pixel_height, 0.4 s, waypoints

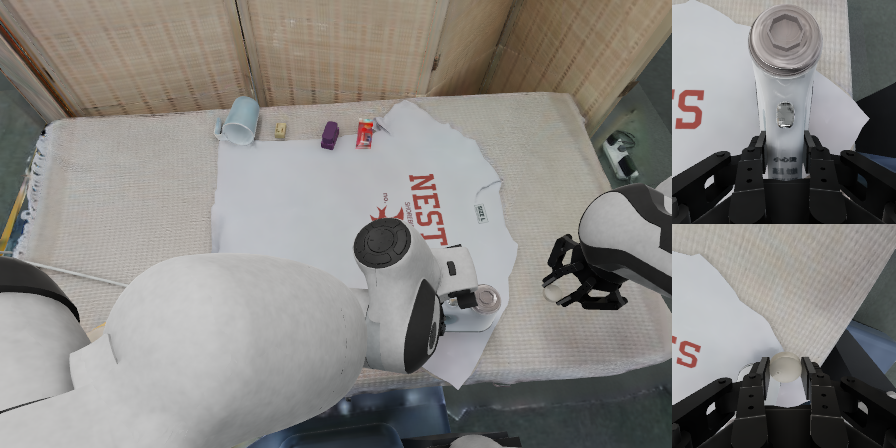R 383 683 224, -20 98 -9, 48 2 -88, 28. L 182 738 207, 39 92 2, 10 -2 -100, 28. Camera 844, 0 89 46, 100 0 0

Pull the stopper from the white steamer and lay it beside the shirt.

R571280142498499500472 L397294136502503503472
